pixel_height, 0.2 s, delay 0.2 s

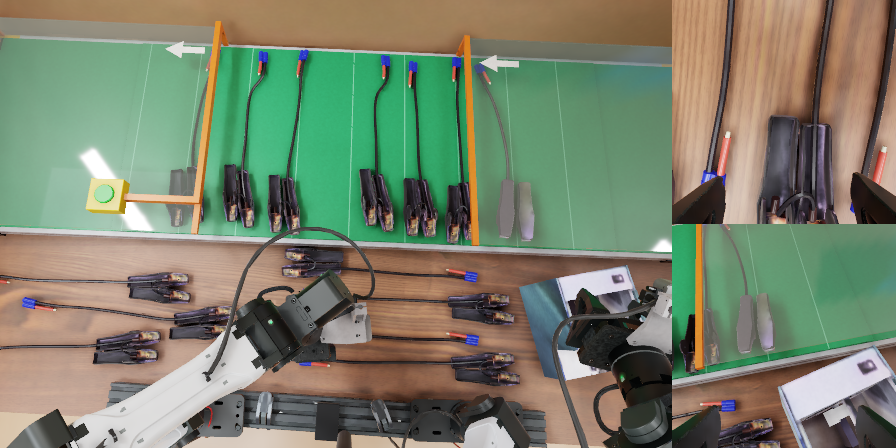R 374 577 39, 18 64 74, 97 0 -24, 67. L -8 778 15, 29 96 5, 9 3 -100, 62. Camera 858, 2 97 25, 100 -2 0

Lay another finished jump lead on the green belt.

R609304281500500500500 L329328062497507499501
